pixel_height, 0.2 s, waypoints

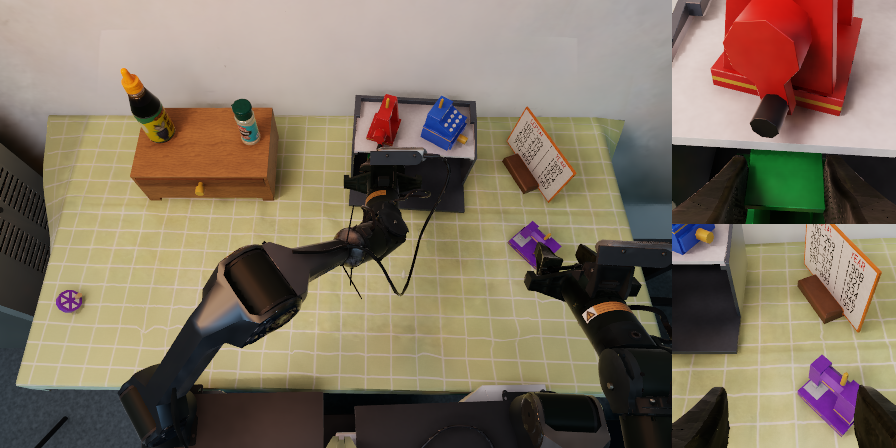R 323 619 227, 4 58 82, 100 2 -6, 54. L 81 763 472, 5 45 89, 100 -5 -4, 30. Camera 861, -1 91 40, 100 1 0

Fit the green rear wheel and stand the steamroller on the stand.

R562253242500500500501 L381164091500500500470
